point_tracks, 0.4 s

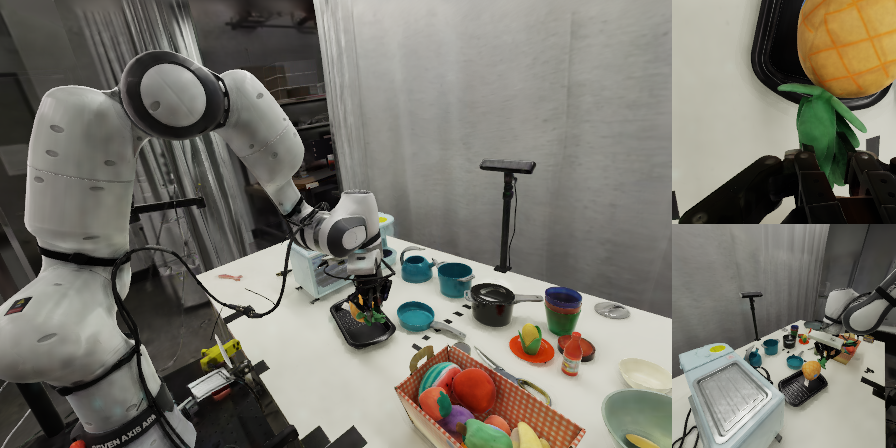R 103 246 808, 16 93 33, 83 -31 46, 21. Camera 636, -16 -93 -33
0: (368.4, 276.0, 0.769)
1: (367.9, 318.1, 0.799)
2: (379.6, 311.3, 0.818)

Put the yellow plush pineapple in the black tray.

0: (371.3, 287.1, 0.783)
1: (373.7, 326.2, 0.818)
2: (379.3, 322.9, 0.828)
